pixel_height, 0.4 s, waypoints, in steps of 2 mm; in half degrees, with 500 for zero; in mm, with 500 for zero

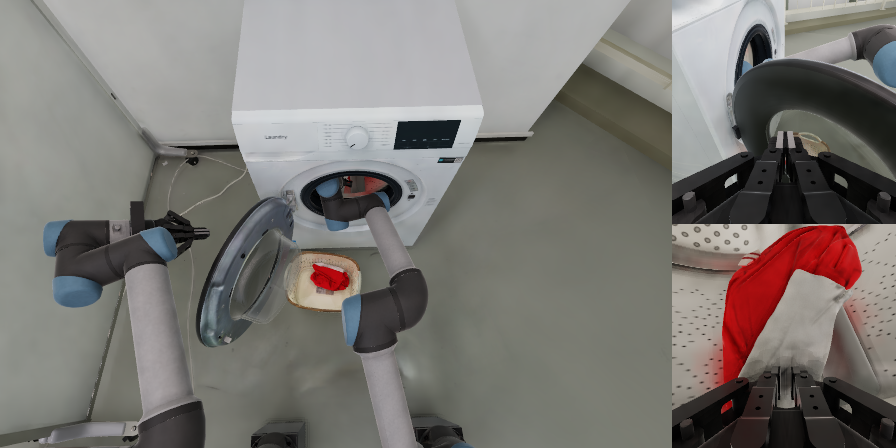R 11 1167 720, 14 81 57, 97 0 -24, 8. L -344 795 331, 83 50 25, 28 0 -96, 1. Camera 1468, 0 91 41, 100 0 0

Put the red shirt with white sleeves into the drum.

R338180146494505501492 L201234337500500500499
